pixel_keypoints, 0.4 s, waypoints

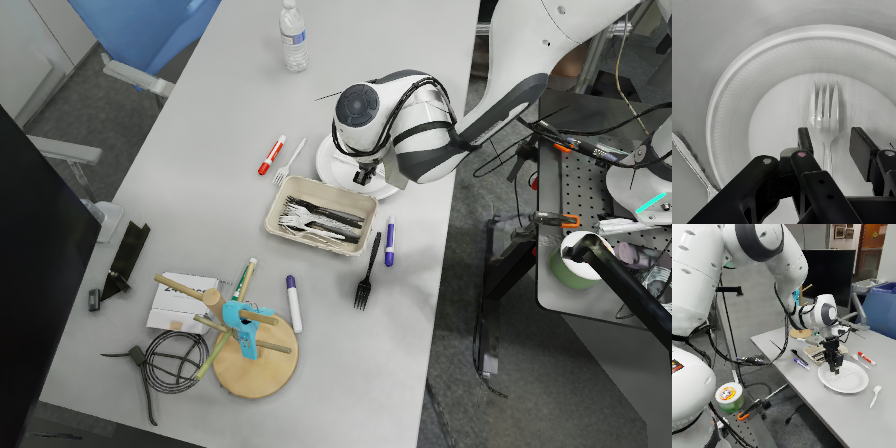R 89 -134 1027, 17 14 98, -42 91 -6, 35. Camera 893, -1 -47 -89

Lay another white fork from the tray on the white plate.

R539303412547336433525392392
